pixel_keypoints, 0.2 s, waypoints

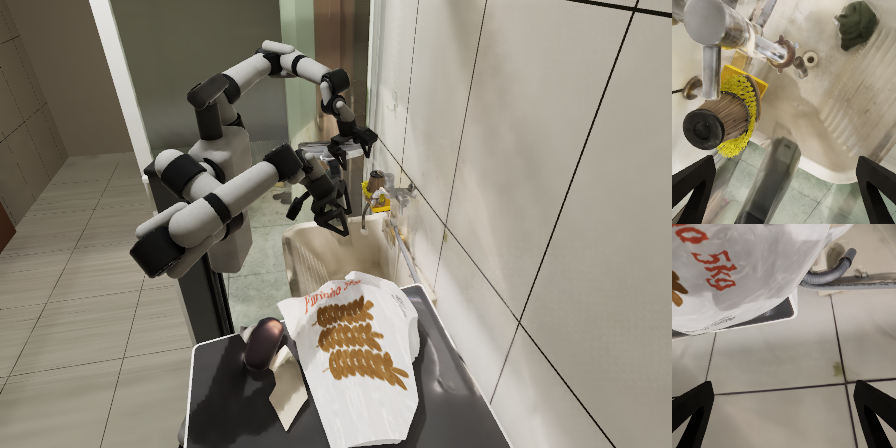R 24 -7 980, 55 72 42, 10 -56 82, 89. L 61 -195 1263, 24 83 50, -78 48 -41, 90. Camera 1107, 0 -83 -56

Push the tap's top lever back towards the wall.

L513354501507418504533400499
